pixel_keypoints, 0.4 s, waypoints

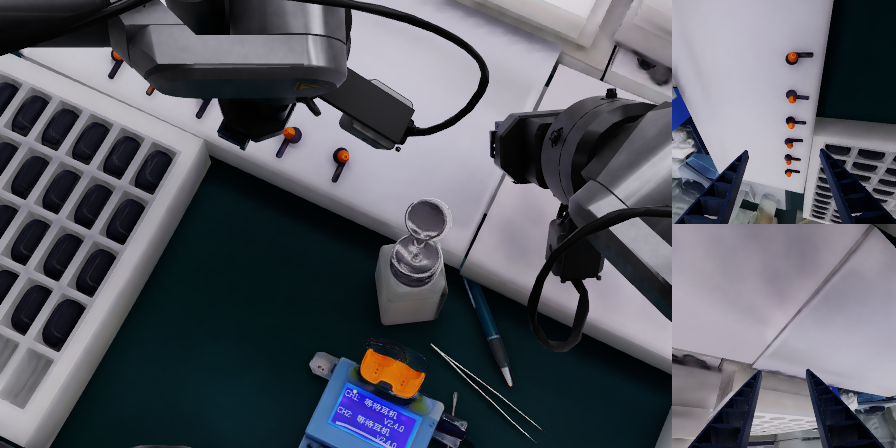R 180 -90 822, -7 -21 97, -99 8 -6, 44. L -61 -119 789, -8 6 99, -42 91 -9, 69. Camera 861, 0 -33 -95

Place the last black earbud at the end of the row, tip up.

done
